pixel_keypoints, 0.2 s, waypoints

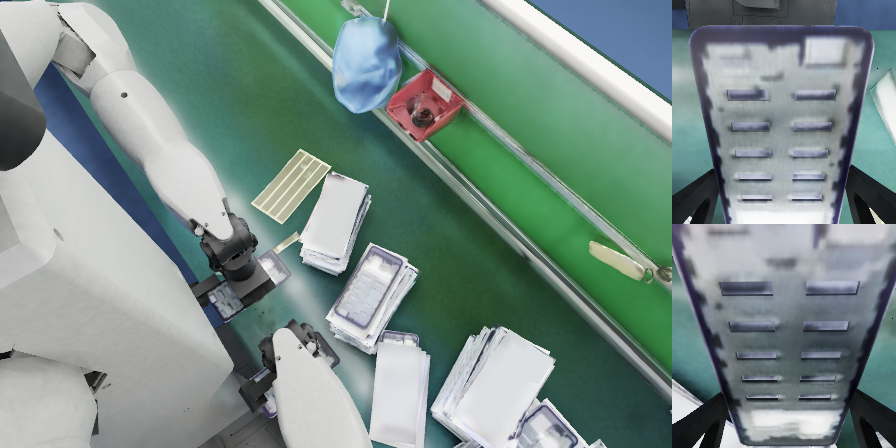R -61 257 788, 1 41 91, -62 -71 33, 75. L -176 118 864, -3 45 89, -62 -71 34, 76. Camera 940, 0 -43 -90

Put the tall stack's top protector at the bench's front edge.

R460709577482746570454690566 L403578570402583560425632565
